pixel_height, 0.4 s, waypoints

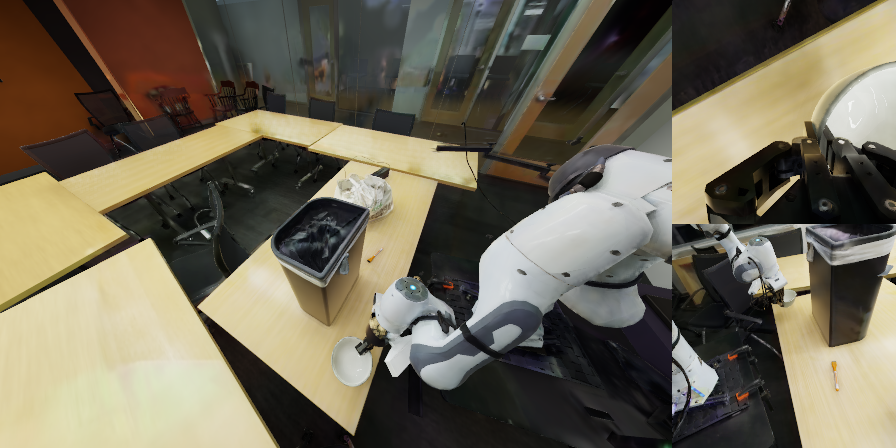R 85 740 142, -24 96 -17, -80 -29 -53, 5. Camera 828, -1 71 70, 100 2 0

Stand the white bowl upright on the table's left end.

R359355047501502500496
